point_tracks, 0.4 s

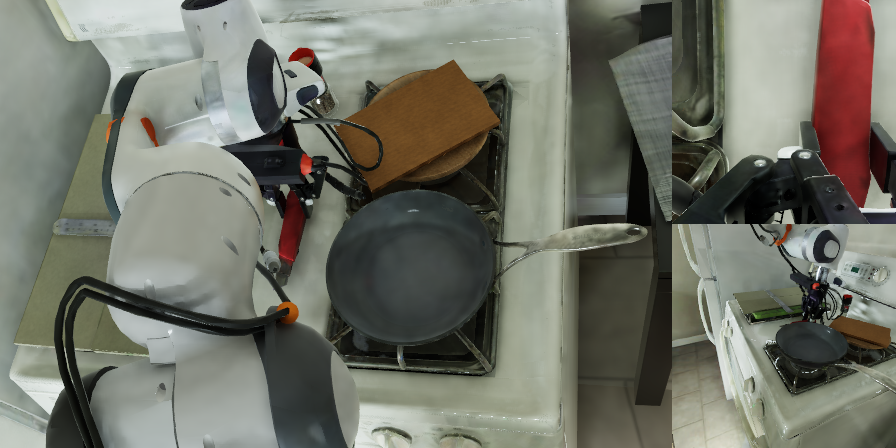R -56 -22 1077, 23 66 72, -95 0 31, 32. Camera 901, -28 -47 -84
0: (270.4, 145.8, 0.991)
1: (313.3, 208.2, 1.069)
2: (278.3, 208.5, 1.085)

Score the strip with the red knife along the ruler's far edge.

0: (237.1, 102.0, 0.909)
1: (275.6, 173.1, 0.992)
2: (261.4, 173.5, 0.998)
